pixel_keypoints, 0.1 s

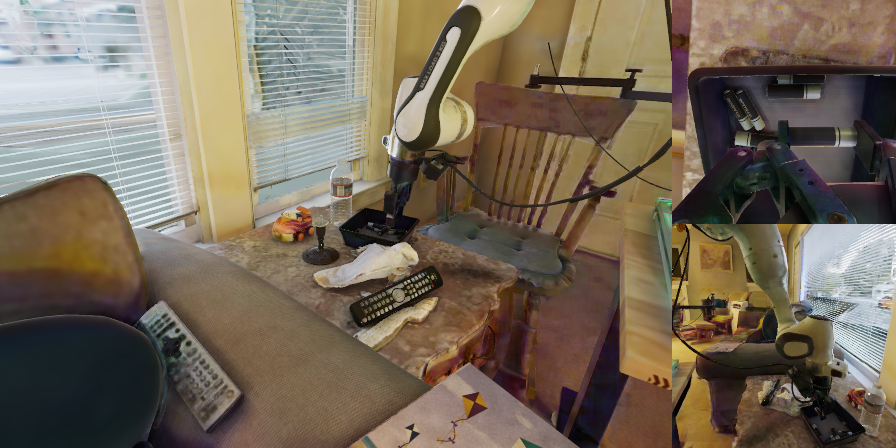R 150 -14 983, -9 88 46, -49 37 -79, 50. Camera 476, 1 -91 -42

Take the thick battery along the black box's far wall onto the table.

R582424473576489458572496489
